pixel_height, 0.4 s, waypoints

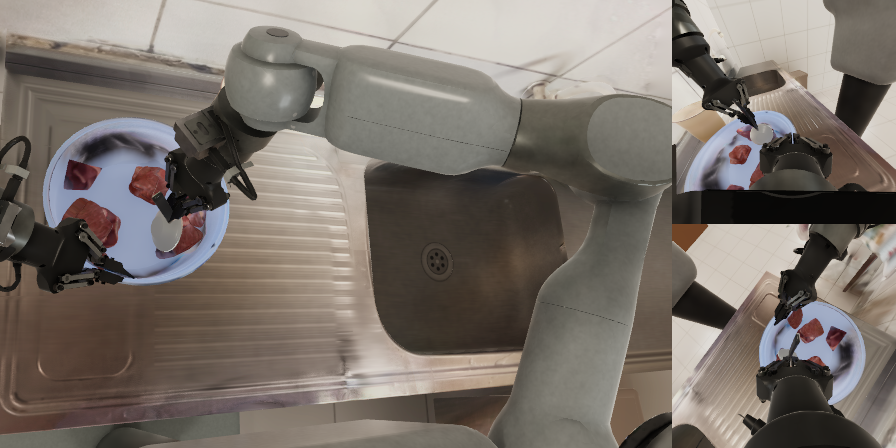R 152 797 240, -10 96 -26, -64 13 76, 6. L 106 813 152, 82 57 -11, -22 13 -97, 5. Camera 1020, 44 85 28, 89 -46 0

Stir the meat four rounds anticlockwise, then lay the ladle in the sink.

R184203223508501507494 L128276209501499500495
